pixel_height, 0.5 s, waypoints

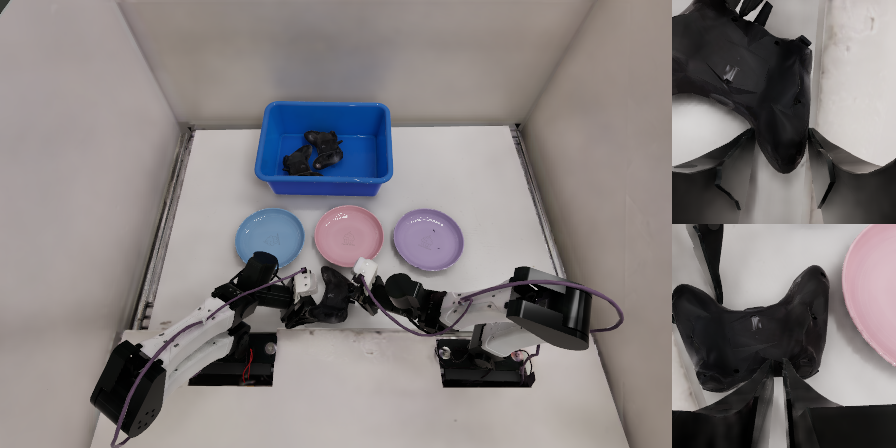R 29 909 308, -83 38 41, 45 1 90, 7. L -68 930 267, 88 48 -1, 10 -21 -97, 45. Camera 967, -1 87 49, 100 1 0

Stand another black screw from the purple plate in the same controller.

R352291082498501497499 L313311037500500500497
